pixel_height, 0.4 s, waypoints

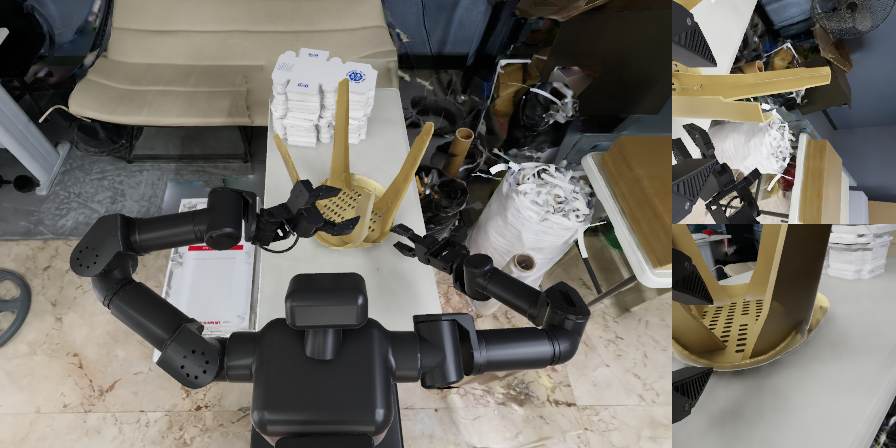R 219 1170 670, -58 53 62, 31 85 -43, 60. L 45 847 577, 73 42 53, 54 13 -83, 85. Camera 1261, 1 85 52, 100 -1 0

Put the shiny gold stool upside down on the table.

done
